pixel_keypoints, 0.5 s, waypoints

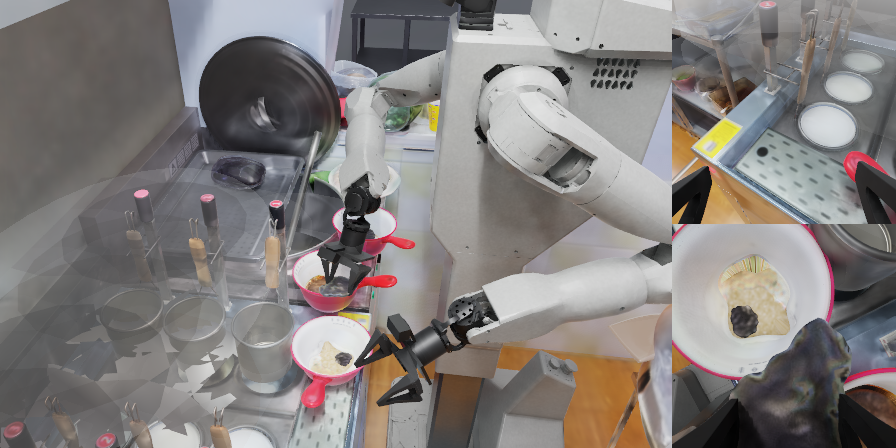R 9 144 1271, -25 94 23, -81 -33 49, 58. L 64 284 983, -85 51 -8, -39 -52 76, 89. Camera 982, 0 -83 -56

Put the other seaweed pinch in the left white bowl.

R511565454511648456485630453 L590681500524704498548766502
